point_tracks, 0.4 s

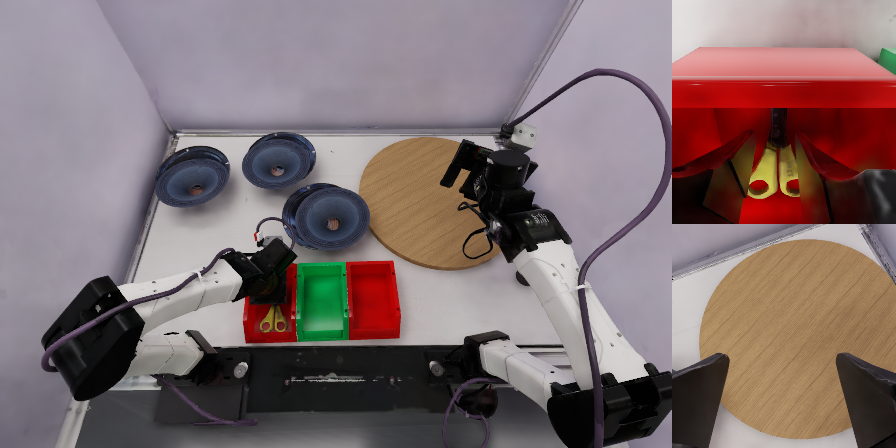R 294 -106 723, 18 -59 79, 95 30 1, 87. L -158 185 856, 1 20 98, 100 -4 0, 31. Camera 856, 0 -51 -86
0: (482.1, 205.3, 0.629)
1: (449.3, 166.9, 0.723)
2: (496.7, 182.1, 0.724)
10: (263.3, 297.8, 0.738)
11: (283.8, 296.6, 0.856)
12: (263.7, 297.5, 0.856)

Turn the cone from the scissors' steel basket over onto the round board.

0: (464.1, 199.7, 0.671)
1: (432.9, 161.3, 0.750)
2: (460.0, 174.3, 0.775)
10: (261.1, 291.1, 0.706)
11: (282.5, 290.9, 0.824)
12: (261.7, 291.8, 0.824)
